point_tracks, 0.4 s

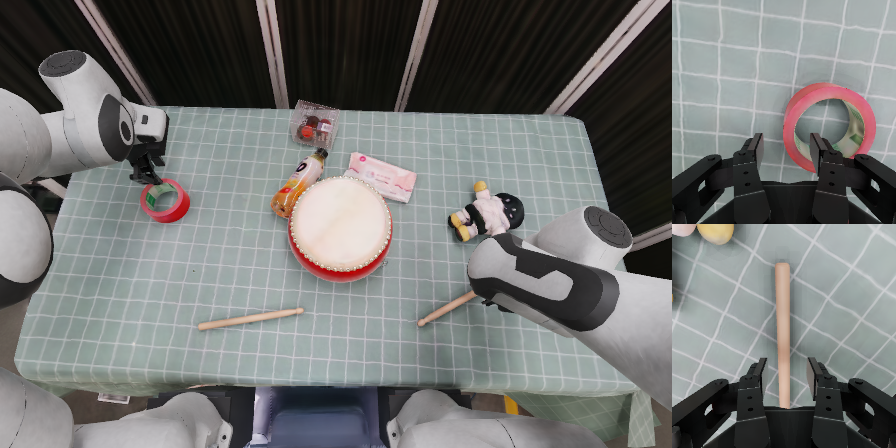R 315 143 778, -15 43 89, 45 83 -32, 35. L -424 -126 863, -2 37 93, 6 93 -37, 42. Camera 848, 1 -37 -93
0: (516.5, 273.5, 0.671)
1: (475.9, 279.3, 0.787)
2: (491.1, 302.4, 0.769)
10: (131.3, 141.2, 0.751)
11: (155.3, 182.3, 0.851)
12: (158.6, 159.3, 0.874)

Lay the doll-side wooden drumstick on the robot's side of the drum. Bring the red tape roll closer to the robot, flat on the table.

0: (505.5, 276.6, 0.698)
1: (467.8, 281.8, 0.814)
2: (482.4, 304.3, 0.795)
10: (137.1, 149.1, 0.774)
11: (159.9, 188.2, 0.874)
12: (163.0, 165.7, 0.897)
